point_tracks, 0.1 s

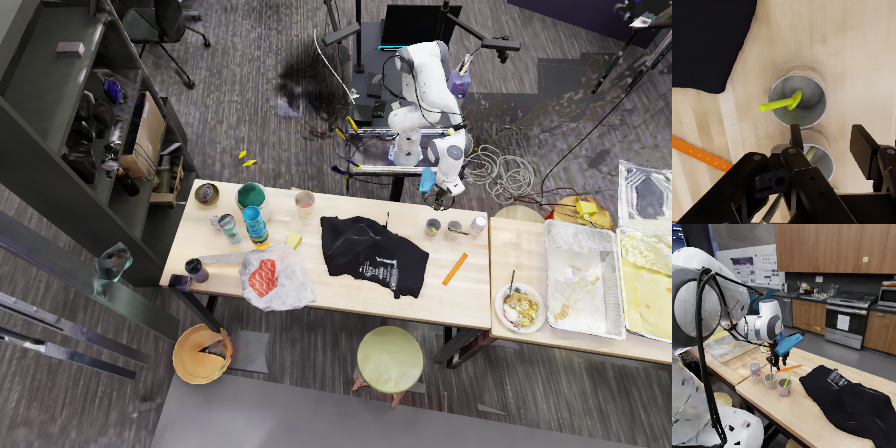R 458 -87 1956, -2 57 82, 24 -79 56, 40. Camera 1897, 0 -47 -88
0: (442.7, 188.0, 1.858)
1: (436.0, 210.1, 1.939)
2: (437.4, 199.9, 1.973)

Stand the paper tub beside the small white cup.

0: (442.6, 187.7, 1.856)
1: (435.7, 209.7, 1.937)
2: (437.2, 199.5, 1.971)
